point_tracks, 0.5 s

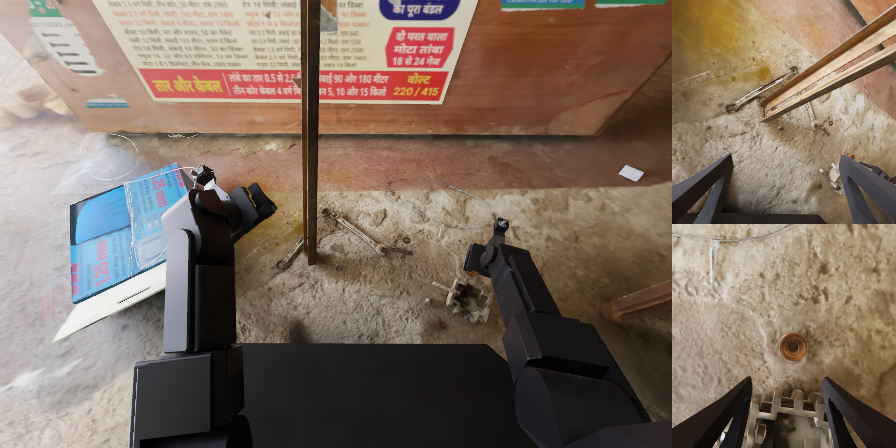R 376 106 784, 12 20 97, 94 28 -17, 55. L -159 -12 599, 30 0 95, 79 -56 -25, 83. Base. Camera 826, -1 -50 -86
0: (498.1, 260.9, 0.667)
1: (464.7, 260.2, 0.790)
2: (494.2, 268.9, 0.778)
10: (216.0, 217.1, 0.485)
11: (275.7, 203.3, 0.587)
12: (238.5, 232.5, 0.612)
base: (0.000, 0.000, 0.000)

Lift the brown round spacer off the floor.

0: (494.2, 263.1, 0.689)
1: (462.2, 263.0, 0.811)
2: (490.7, 271.7, 0.798)
10: (221.1, 220.6, 0.481)
11: (284.7, 206.0, 0.575)
12: (253.0, 242.0, 0.604)
